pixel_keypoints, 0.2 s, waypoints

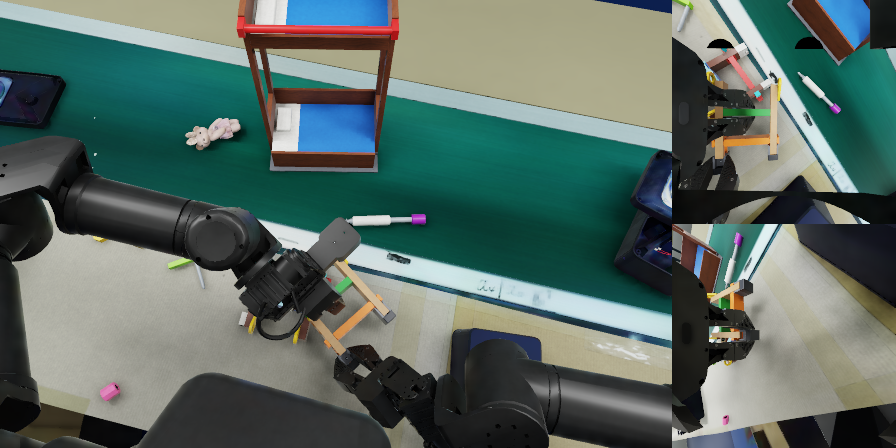R 22 237 784, -37 -2 93, -75 61 -28, 22. L -10 132 824, 20 23 95, 66 69 -30, 14. Camera 881, 0 -39 -92

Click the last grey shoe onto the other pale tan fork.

R540734503515692499506704506 L478598501497613504490600498
